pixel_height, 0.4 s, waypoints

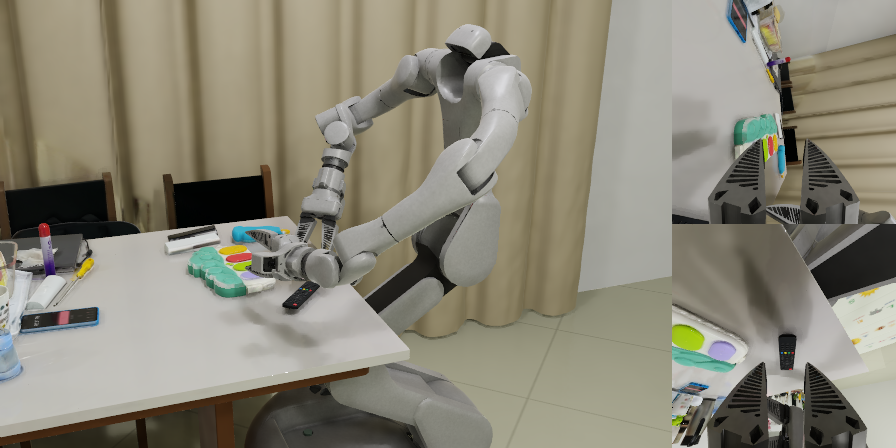R -65 744 1779, -23 76 -61, 93 -2 -37, 68. L -201 690 1707, -61 18 77, 2 -97 24, 74. Camera 827, 0 34 94, 100 0 0

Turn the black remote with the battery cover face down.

R312259087499499502499 L251250137500500500501
